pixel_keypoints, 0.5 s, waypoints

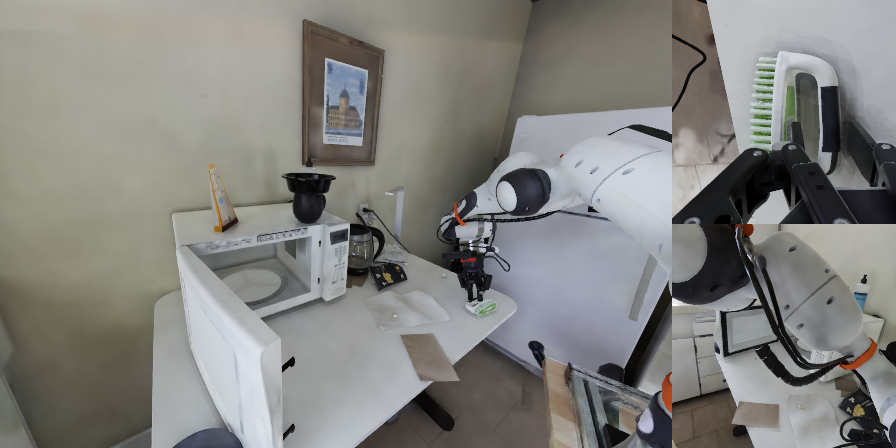R 539 285 936, -4 98 -20, -36 17 92, 38. Camera 553, 4 -96 -29

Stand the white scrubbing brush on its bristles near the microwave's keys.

R636567498647615496631612506
